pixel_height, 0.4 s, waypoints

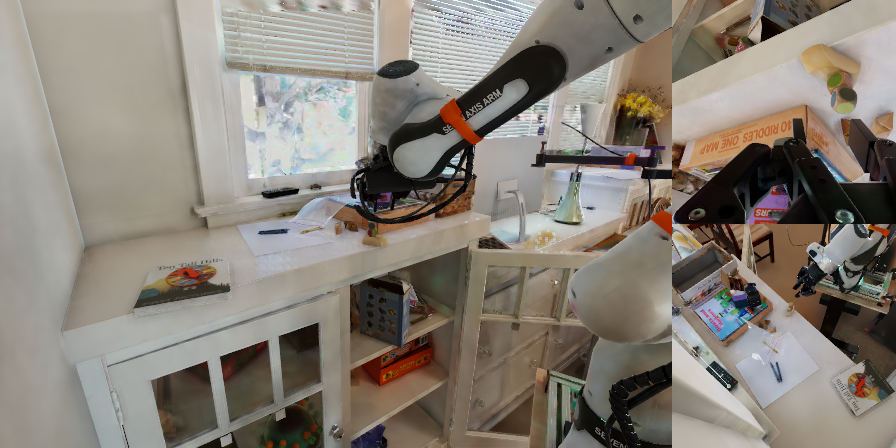R 113 195 788, 2 83 56, -100 5 -3, 38. Camera 697, -1 29 96, 100 2 0

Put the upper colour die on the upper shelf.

R372204504512517505499
